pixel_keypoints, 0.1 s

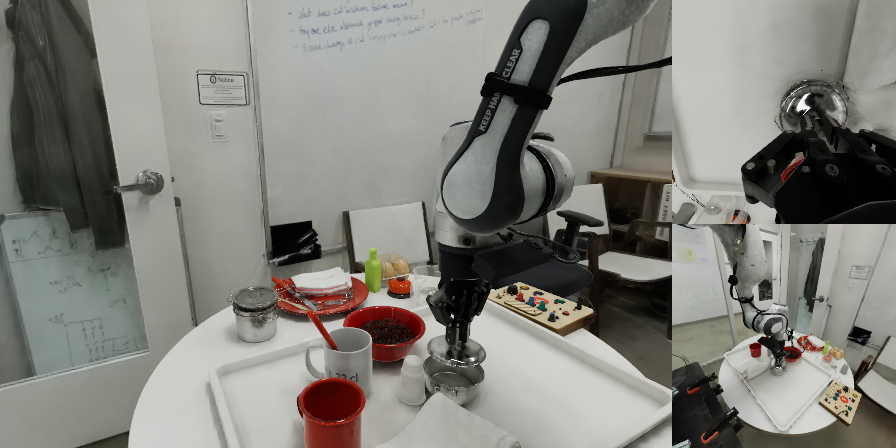R 200 185 642, 3 97 25, -85 15 -50, 16. Camera 456, -3 -97 -26

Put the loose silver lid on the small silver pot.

R623581508623679501615685514
